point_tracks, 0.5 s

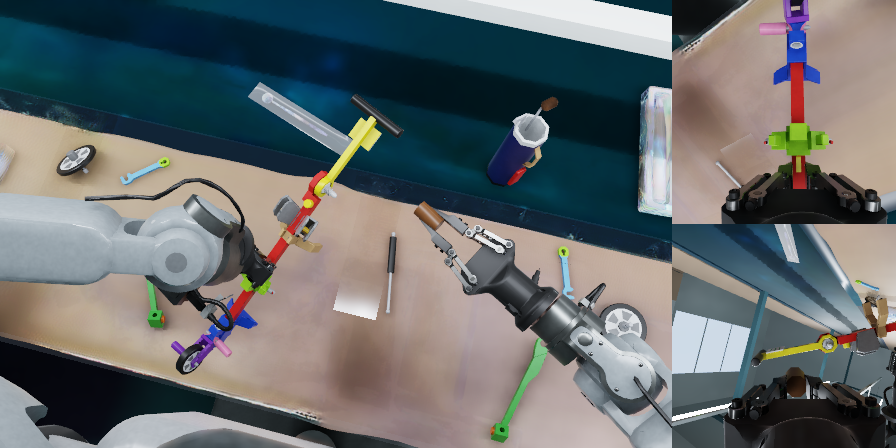R 131 -8 801, -70 -65 29, -67 74 5, 22. L -105 66 918, 23 17 96, -72 -63 29, 14. Camera 1060, 0 -29 -96
0: (498.9, 276.5, 0.766)
1: (440.9, 206.6, 0.800)
2: (420.6, 229.1, 0.802)
10: (239.9, 256.4, 0.803)
11: (262.2, 258.4, 0.923)
12: (277.0, 272.4, 0.913)

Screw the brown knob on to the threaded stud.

0: (420.9, 264.9, 0.805)
1: (364.9, 202.7, 0.839)
2: (350.9, 219.0, 0.840)
10: (239.5, 254.6, 0.797)
11: (265.6, 259.1, 0.915)
12: (274.3, 267.4, 0.909)
